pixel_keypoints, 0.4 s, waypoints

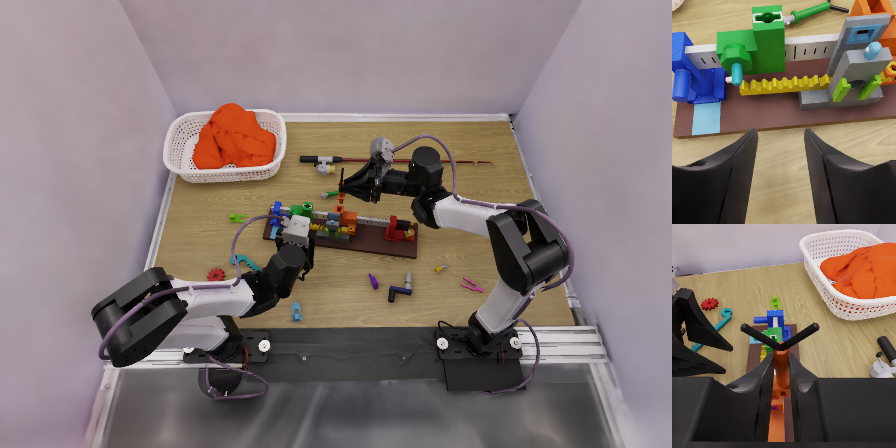R 20 -94 896, -99 -14 9, 17 -85 50, 11. L -87 46 963, 22 -64 74, 97 21 -11, 41. Camera 938, 1 -49 -87

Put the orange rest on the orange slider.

R554459505505455503506445496 L453577500479531500455522500
